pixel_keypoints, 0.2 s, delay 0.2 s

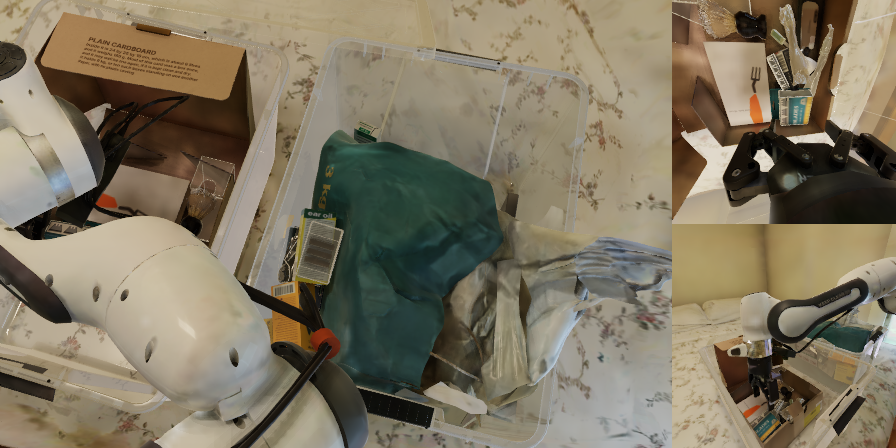R -417 -2 938, -18 48 86, -27 82 -51, 88. Camera 958, 0 -33 -94

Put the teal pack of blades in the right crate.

R206434508240456506206541509
